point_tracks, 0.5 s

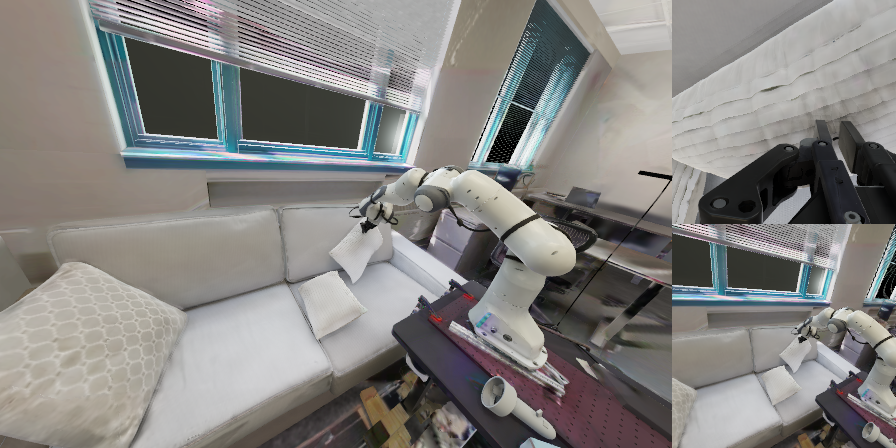R 188 57 1390, -31 60 73, 89 -9 45, 9. Camera 946, 14 -89 -44
0: (372.6, 221.5, 1.302)
1: (362.8, 232.9, 1.384)
2: (366.4, 232.4, 1.396)

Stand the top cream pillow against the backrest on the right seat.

0: (367.2, 218.0, 1.290)
1: (357.7, 230.1, 1.369)
2: (361.3, 229.7, 1.382)
